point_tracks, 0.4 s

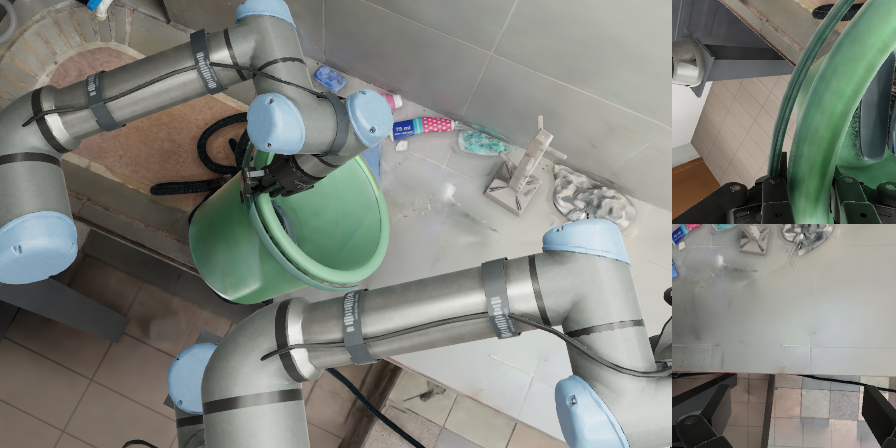R 378 164 938, 4 1 100, 90 43 -4, 87. L -139 -47 1203, -60 32 73, 77 1 63, 24. Camera 1535, 2 -26 -97
0: (664.5, 367.0, 0.818)
1: (588.2, 331.8, 0.940)
2: (663.5, 367.6, 0.936)
10: (293.3, 168.6, 1.115)
11: (264.1, 196.2, 1.217)
12: (241.8, 195.2, 1.189)

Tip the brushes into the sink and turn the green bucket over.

0: (664.6, 367.1, 0.818)
1: (588.3, 331.8, 0.940)
2: (663.5, 367.6, 0.936)
10: (260.6, 135.9, 1.096)
11: (223.8, 176.8, 1.177)
12: (214.2, 177.8, 1.162)
